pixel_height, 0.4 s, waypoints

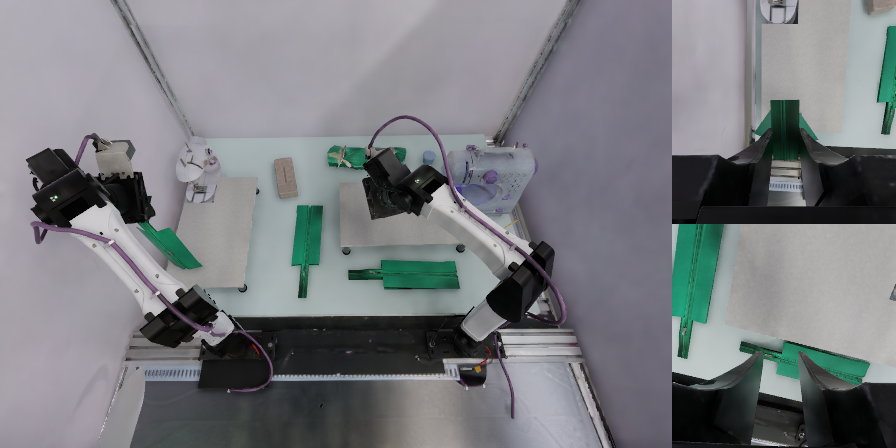R 100 728 477, -15 82 55, 96 -1 27, 36. L -437 607 404, -5 75 66, 100 3 5, 25. Camera 958, -2 86 51, 100 2 0

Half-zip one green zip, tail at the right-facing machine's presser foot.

R381210230500500500501 L142208352504505497488
